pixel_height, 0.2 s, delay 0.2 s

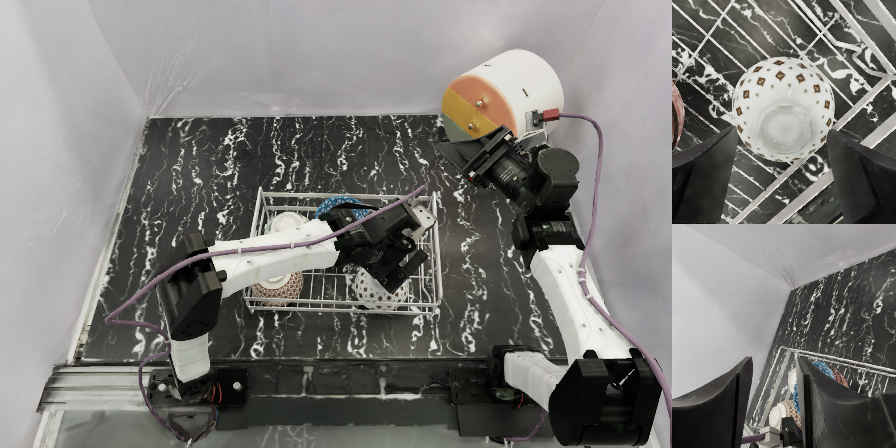R 194 624 539, -56 0 83, 48 82 32, 36. L 89 830 403, 41 85 34, 64 0 -77, 71. Camera 960, -1 85 52, 100 2 0

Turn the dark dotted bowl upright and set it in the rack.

R449149336500500500501 L384273112499500502499
